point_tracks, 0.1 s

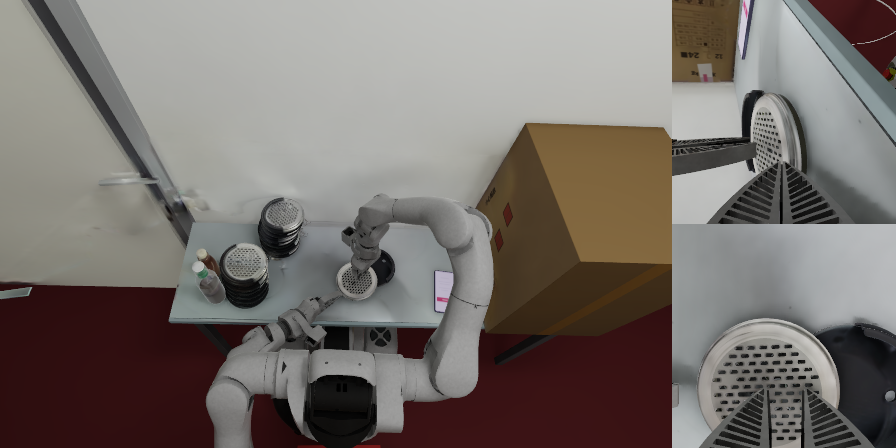R 89 175 1356, -3 52 85, 72 -58 38, 28. L 6 247 1325, 68 -31 67, -31 70 64, 0. Camera 1295, 3 -53 -85
0: (364.0, 258.2, 1.253)
1: (356.3, 277.4, 1.347)
2: (365.7, 268.9, 1.365)
10: (313.1, 310.8, 1.245)
11: (336.9, 296.5, 1.331)
12: (338.7, 293.2, 1.318)

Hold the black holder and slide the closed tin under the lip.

0: (367.1, 255.5, 1.258)
1: (359.0, 275.1, 1.351)
2: (368.7, 266.4, 1.370)
10: (312.6, 311.6, 1.250)
11: (336.3, 297.4, 1.336)
12: (338.1, 294.1, 1.324)
